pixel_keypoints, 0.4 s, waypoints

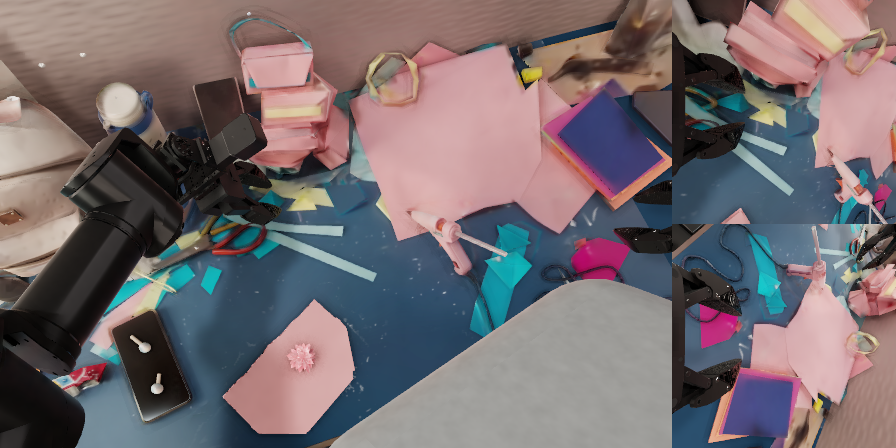R 452 -13 828, -45 -3 89, 62 -73 29, 65. L -110 -45 916, 50 11 86, 37 87 -33, 45. Camera 873, 0 -36 -93

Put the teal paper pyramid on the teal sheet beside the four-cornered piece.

R865490500776519499803456501 L392445534443484532432441529
